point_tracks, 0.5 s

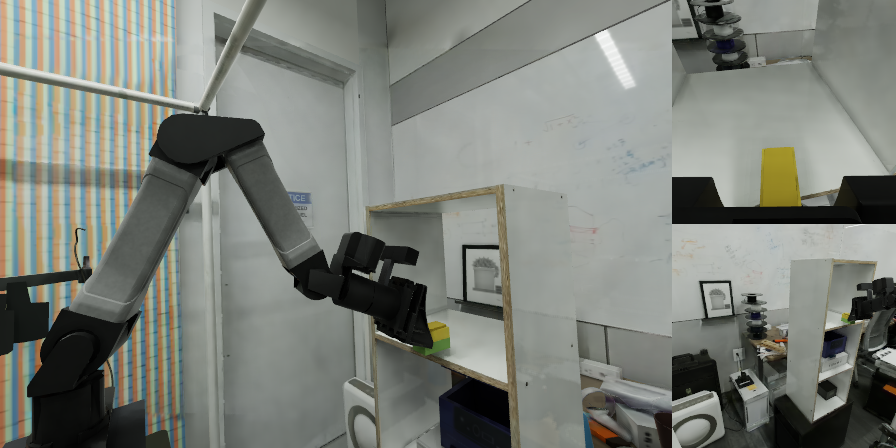R 156 215 507, 85 38 37, 42 -4 -91, 29. Camera 236, -4 -100 4
0: (368.4, 325.0, 0.462)
1: (411.8, 336.1, 0.529)
2: (430.3, 345.1, 0.484)

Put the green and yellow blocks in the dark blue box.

0: (347.3, 313.1, 0.434)
1: (396.1, 329.9, 0.497)
2: (411.6, 330.5, 0.465)
